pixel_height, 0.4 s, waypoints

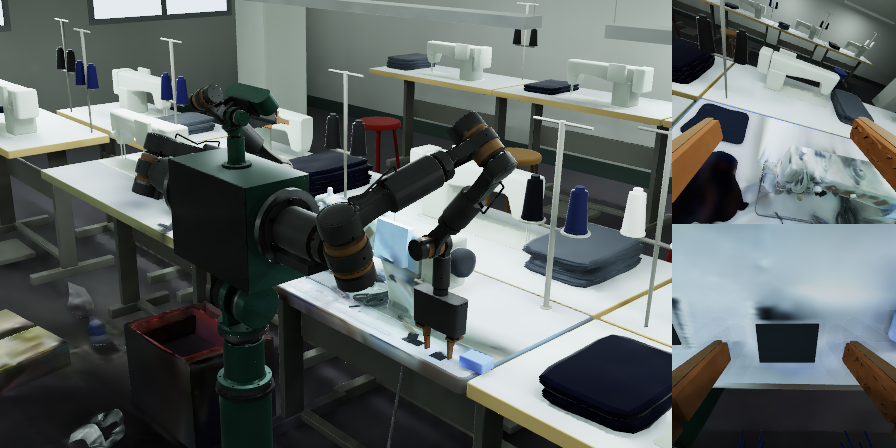R 250 960 1828, 0 100 0, 65 0 -76, 65. L -175 531 2415, 73 34 59, 68 -30 -67, 72. Camera 982, 0 33 94, 100 0 0

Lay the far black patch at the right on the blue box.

R439350018500500500492 L277124450500500500500
